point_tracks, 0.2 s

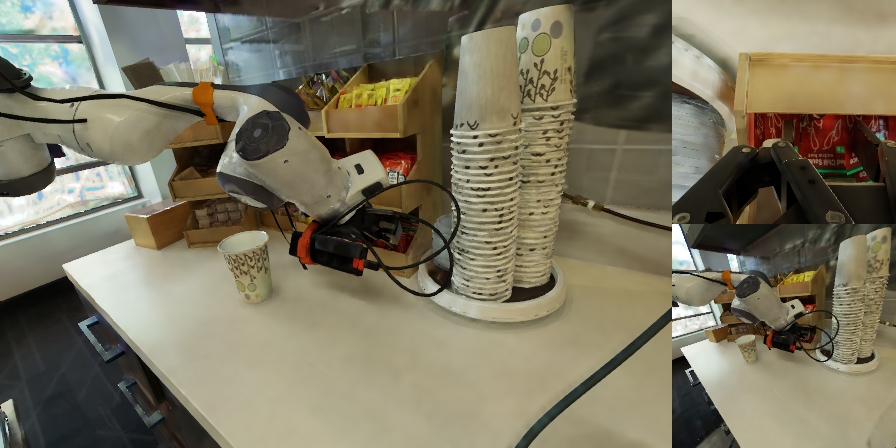R 89 30 638, 52 39 77, -78 -15 60, 47. Camera 338, -12 -92 -38
0: (352.4, 214.1, 0.546)
1: (397.4, 242.6, 0.618)
2: (367.5, 236.4, 0.658)

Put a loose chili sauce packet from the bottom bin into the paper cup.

0: (355.7, 217.5, 0.556)
1: (400.2, 245.9, 0.626)
2: (370.9, 239.4, 0.667)
